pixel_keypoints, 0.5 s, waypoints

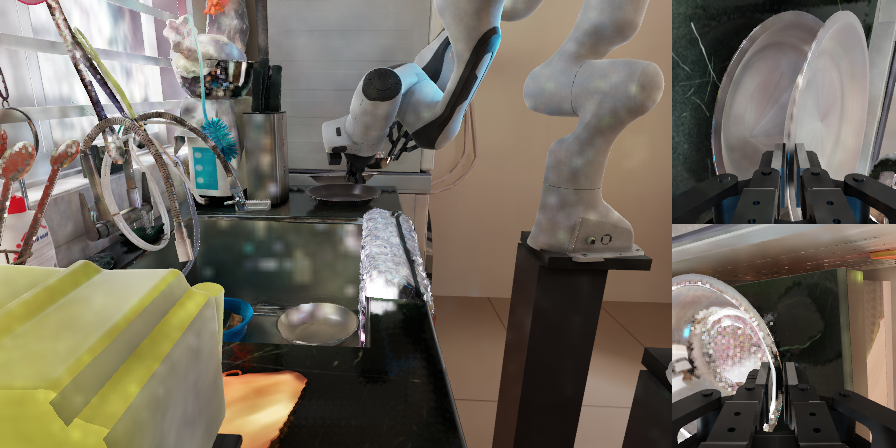R 174 -207 1302, -46 82 35, 87 50 -3, 8. L 36 -120 1074, -14 38 91, -14 -92 37, 6. Camera 296, 0 -96 -29

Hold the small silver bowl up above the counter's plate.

R579342500555393500561398500 L524404508514437506515447509
